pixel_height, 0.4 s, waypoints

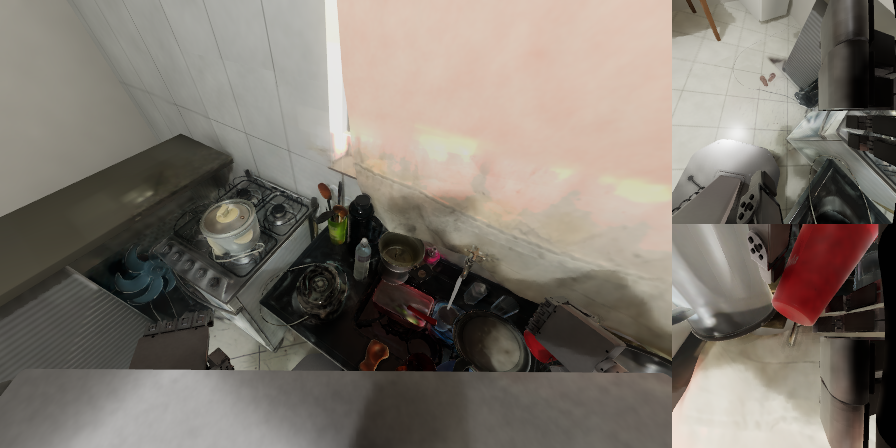R 674 700 180, 92 37 11, -2 33 -95, 50, tips -104 -28 156, -140 -107 142, -104 -113 142, -51 -80 42, -34 -101 42. L -324 644 105, -12 97 -21, -86 0 52, 129, tips -106 23 157, -177 161 136, -153 183 138, -46 83 41, -29 103 40. Base. Camera 915, -1 76 66, 100 1 0

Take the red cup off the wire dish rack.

R597333283500500500486t501500500i500501498m500501495r500500499l500500500 L205365270500500500499t500501500i500500500m500499500r500500499l500500500 B500500500
